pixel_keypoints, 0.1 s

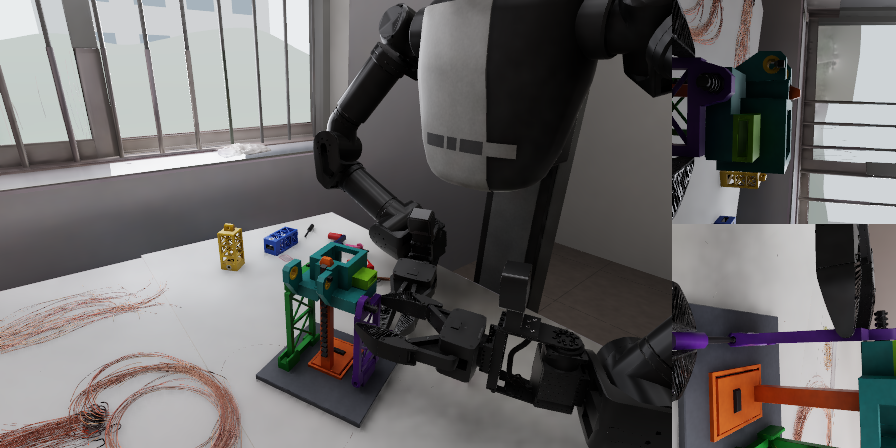R 97 199 710, -46 65 -61, -87 -18 46, 13. L 49 133 591, -86 -20 47, 51 -34 79, 73. Camera 479, 1 -93 -38

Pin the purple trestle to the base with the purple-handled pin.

R574594493557670496547665487 L611671500543612492520653510
